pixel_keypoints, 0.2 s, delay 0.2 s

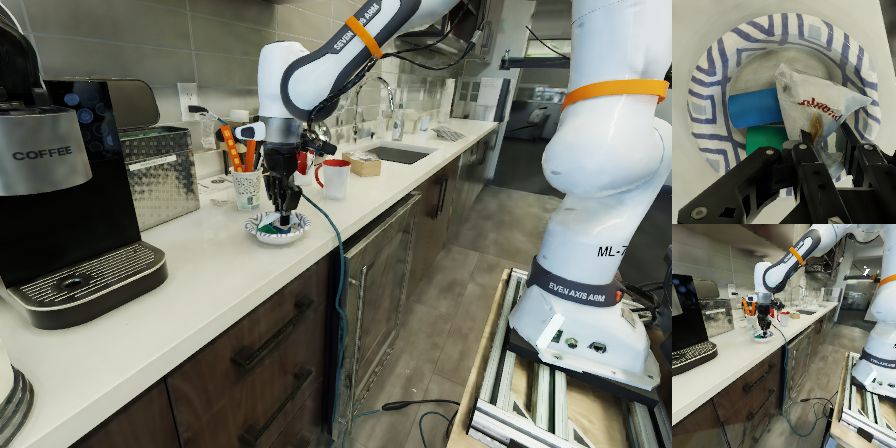R -122 -14 732, -6 92 38, 59 34 -73, 24. Camera 351, 5 -91 -41

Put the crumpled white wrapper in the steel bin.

R430323467422407455423411475
